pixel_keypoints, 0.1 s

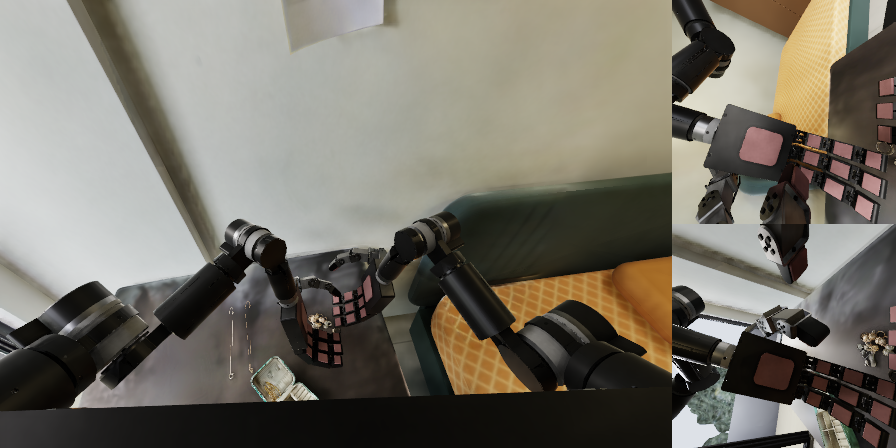R -14 161 832, -52 -32 79, -38 92 12, 117, tips -37 84 168, 72 208 224, 68 235 199, 66 256 169. L 9 231 801, 36 -13 92, -47 -88 5, 117, tips -34 -91 164, 57 -218 212, 51 -241 183, 49 -259 151. Base. Camera 924, 1 -69 -73

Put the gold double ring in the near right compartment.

R517623490t499500499i501500500m500499500r500499499 L484662489489595491514666490t500500500i500500500m500500500r500500500
